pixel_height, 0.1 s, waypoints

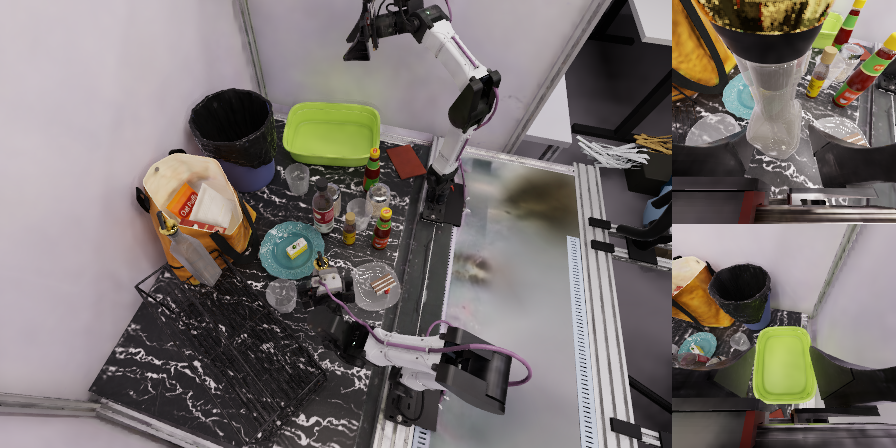R 36 568 951, -96 26 10, 11 1 99, 86. L -31 843 331, -17 20 96, 98 -4 18, 82. Camera 972, 0 86 52, 100 0 0

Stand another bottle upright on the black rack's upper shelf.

R348046405499501500500 L321279136502495503501
